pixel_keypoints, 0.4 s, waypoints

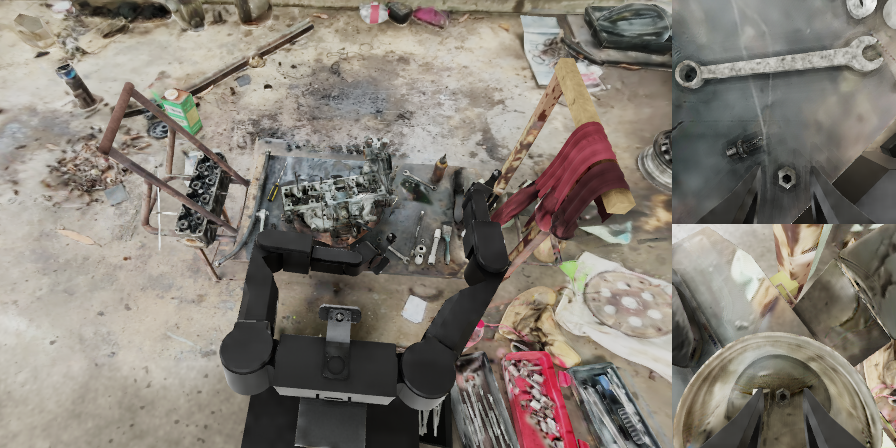R 542 -89 1389, 37 8 93, 76 55 -35, 26. L 151 135 1321, 32 24 92, 66 64 -40, 33. Camera 1205, 1 -54 -84

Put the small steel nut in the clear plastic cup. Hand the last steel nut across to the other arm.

R636451442628454450642464448 L525551445540569447528550452
